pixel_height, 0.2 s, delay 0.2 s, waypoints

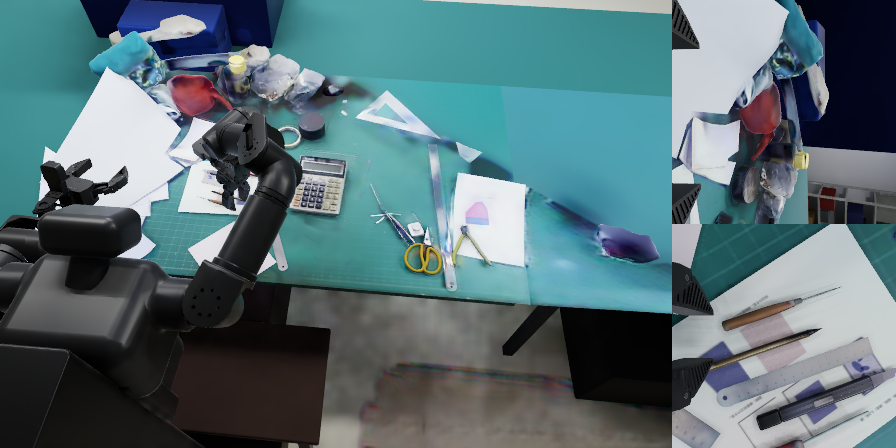R -305 1219 874, -10 99 7, 62 1 79, 39. L -636 1057 895, 25 28 93, 97 -3 -26, 108. Camera 1257, 0 84 55, 100 0 0

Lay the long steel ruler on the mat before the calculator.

R258210033496540497501
